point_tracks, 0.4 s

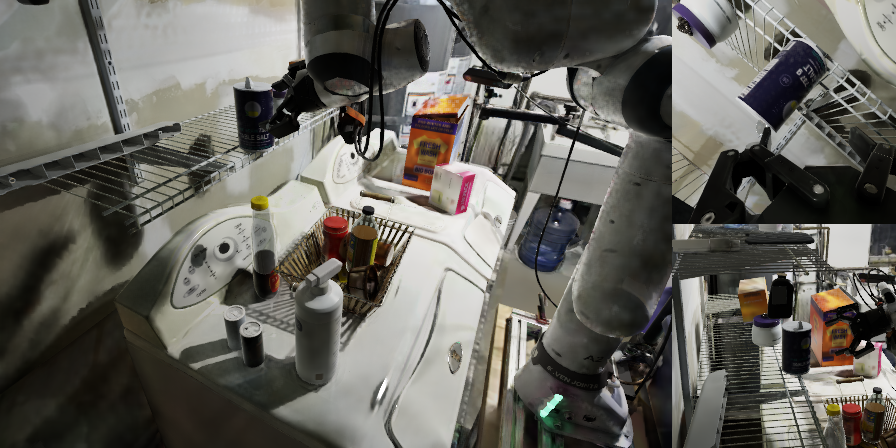R -135 -232 724, -74 2 67, -23 93 -28, 84. Camera 627, 5 -84 -54
0: (309.7, 91.9, 0.643)
1: (275.3, 86.4, 0.739)
2: (260.7, 130.4, 0.710)

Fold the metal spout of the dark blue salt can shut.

0: (308.8, 91.9, 0.650)
1: (267.7, 91.3, 0.731)
2: (256.2, 114.6, 0.708)
